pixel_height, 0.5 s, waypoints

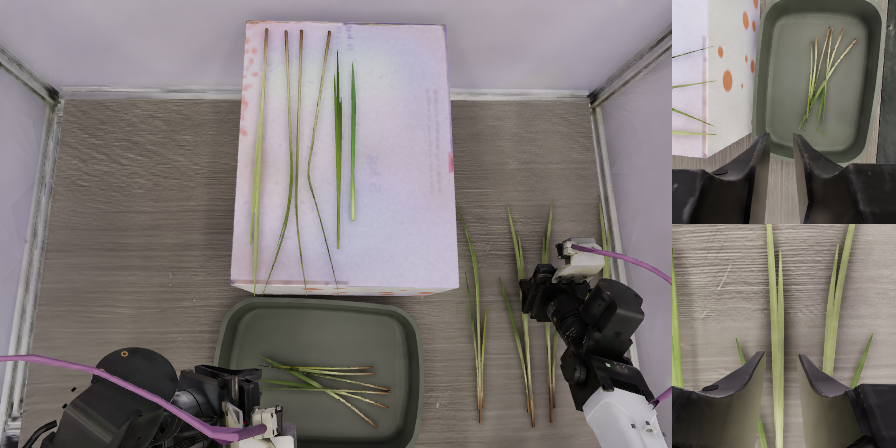R 374 798 65, 0 71 70, 100 0 0, 26. L -82 524 -75, 70 70 14, 4 16 -99, 17. Camera 851, 2 98 21, 100 -2 0

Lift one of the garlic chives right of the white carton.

R524283025499498500501 L255387328500500500501
